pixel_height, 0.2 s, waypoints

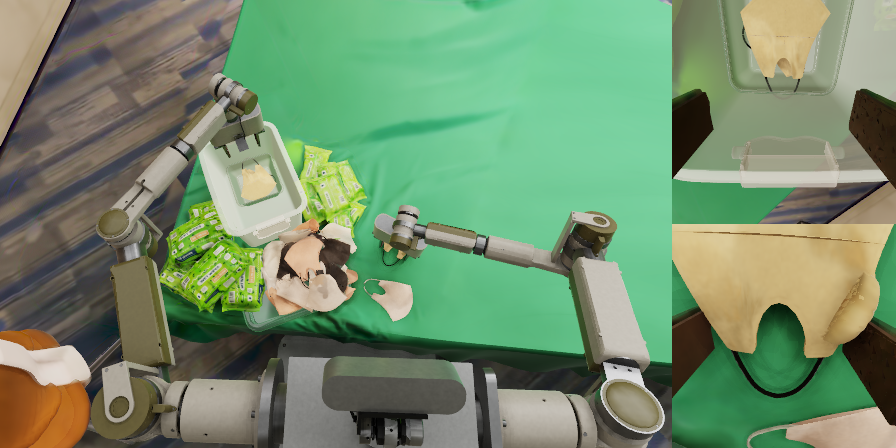R 166 1255 387, 0 100 0, 87 0 -50, 76. L -278 1083 646, -4 100 7, -92 0 -39, 83. Camera 1278, -1 94 35, 100 1 0

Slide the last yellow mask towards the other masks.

R386257019500520500497 L250148232500496499501
